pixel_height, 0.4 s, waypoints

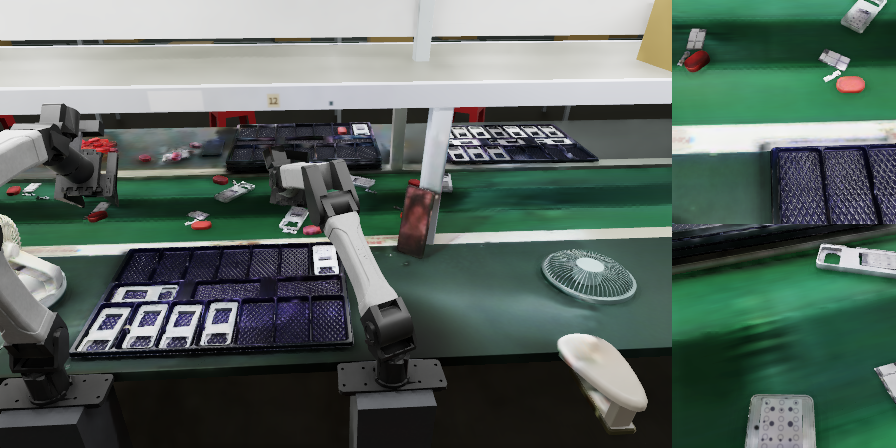R -120 623 1259, 17 52 84, 97 3 -22, 70. L -529 460 942, -2 67 74, 100 -1 3, 73. Camera 677, 0 48 88, 100 0 0

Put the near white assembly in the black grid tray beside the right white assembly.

R293206050502502500501 L099204216500500500500
